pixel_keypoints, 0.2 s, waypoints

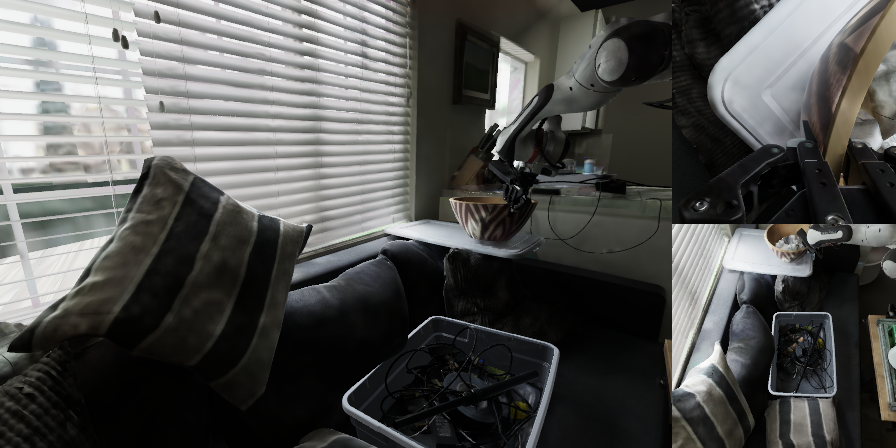R 615 -41 1161, -5 83 55, -10 -55 83, 16. Camera 392, -3 -98 -21

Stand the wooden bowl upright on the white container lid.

R683442504673490509670485498
